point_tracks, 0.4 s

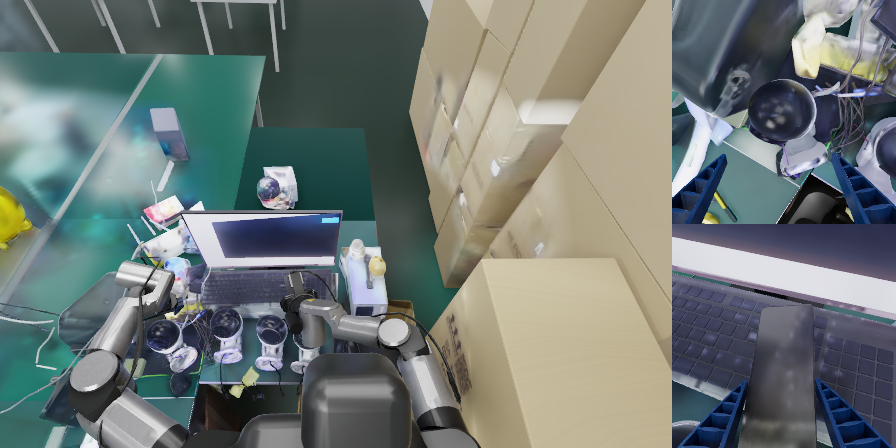R -143 249 1263, -30 -10 95, 93 -27 26, 58. L -548 292 1109, -31 54 78, 85 -22 48, 87. Camera 1294, 3 -63 -77
0: (302.6, 305.4, 1.149)
1: (284.9, 298.4, 1.253)
2: (306.0, 291.3, 1.273)
10: (155.5, 304.4, 1.015)
11: (177.2, 312.5, 1.135)
12: (139.7, 324.6, 1.084)

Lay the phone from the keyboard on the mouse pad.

0: (306.4, 306.6, 1.128)
1: (293.8, 297.2, 1.237)
2: (303.8, 293.8, 1.247)
10: (155.5, 304.4, 1.015)
11: (177.4, 312.4, 1.136)
12: (139.5, 324.7, 1.083)
